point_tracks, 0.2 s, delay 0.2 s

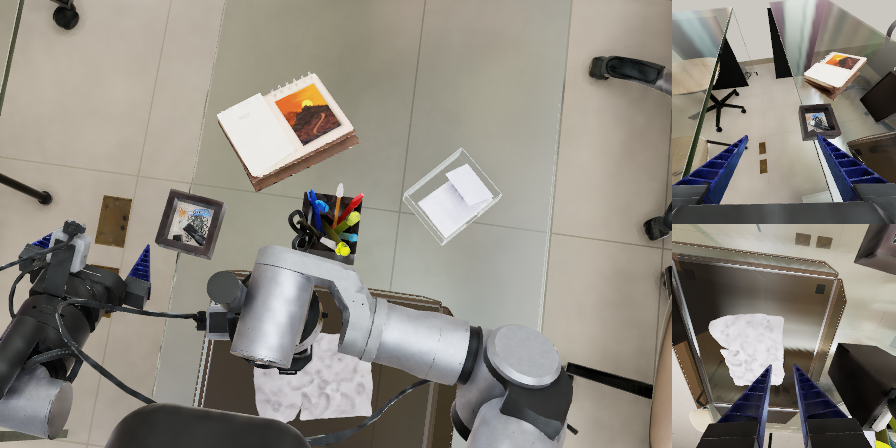R -48 142 1287, -1 22 98, 1 -98 22, 33. L -303 19 1271, 23 -66 72, 95 30 -3, 103. Camera 1359, 1 -19 -98
0: (297.7, 318.4, 1.170)
1: (299.9, 348.6, 1.282)
2: (300.4, 309.7, 1.293)
10: (69.7, 303.0, 1.185)
11: (152.6, 252.6, 1.269)
12: (65.1, 224.6, 1.273)

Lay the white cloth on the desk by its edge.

0: (297.6, 324.4, 1.206)
1: (300.0, 353.0, 1.317)
2: (300.7, 317.2, 1.328)
